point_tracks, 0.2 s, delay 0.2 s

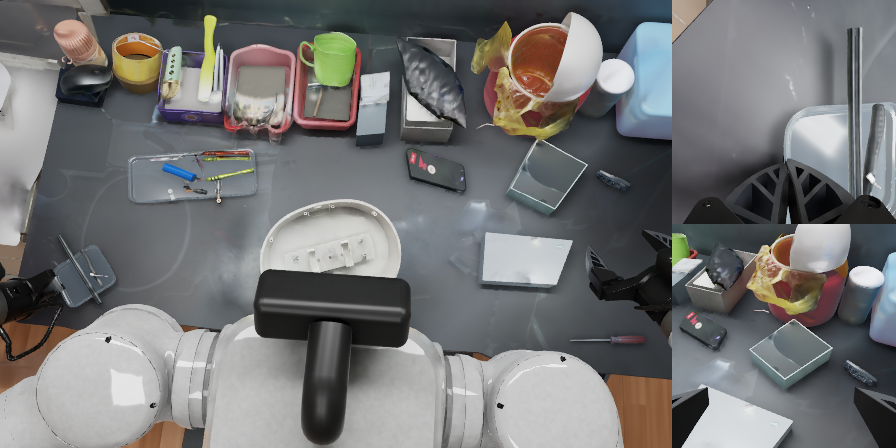R 439 36 961, -21 -60 78, 96 -27 6, 89. L -516 120 1154, 24 -8 97, 77 -59 -24, 4. Camera 1165, 0 -26 -96
0: (667.9, 301.1, 0.868)
1: (586.4, 256.9, 0.958)
2: (652.4, 238.1, 0.964)
10: (10.0, 301.4, 1.038)
11: (62.8, 284.7, 1.151)
12: (54.3, 292.0, 1.157)

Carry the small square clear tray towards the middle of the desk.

10: (4.3, 300.7, 1.022)
11: (57.6, 284.4, 1.135)
12: (50.5, 290.6, 1.140)
